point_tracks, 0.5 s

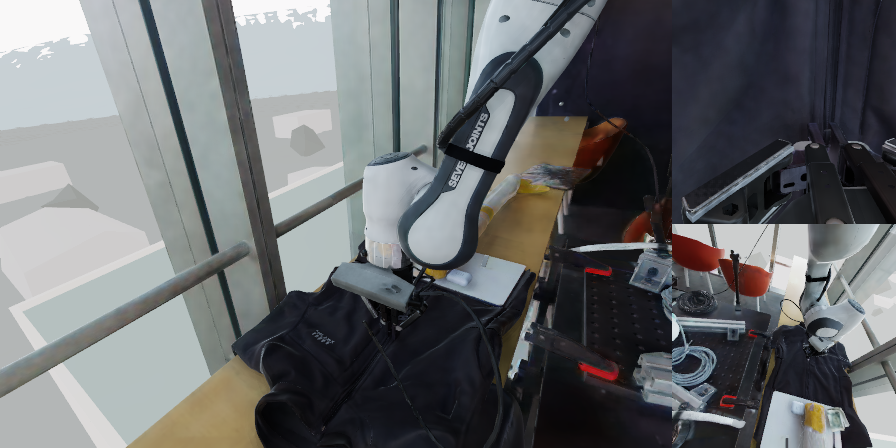R 111 210 647, 8 91 41, -80 -19 57, 10. Camera 508, -9 -90 -42
0: (392.1, 279.5, 0.598)
1: (399.4, 333.7, 0.639)
2: (385.9, 328.1, 0.656)

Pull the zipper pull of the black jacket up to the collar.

0: (360.0, 313.4, 0.538)
1: (369.1, 368.9, 0.582)
2: (359.8, 363.9, 0.594)
